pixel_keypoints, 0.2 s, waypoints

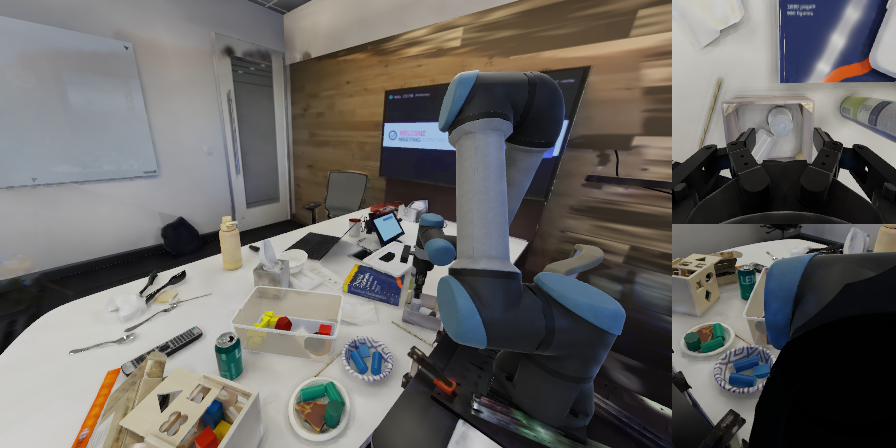R 312 249 939, -2 90 43, 38 -39 84, 69. Camera 645, 3 -94 -34

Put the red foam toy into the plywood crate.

R588554494580606489583582500
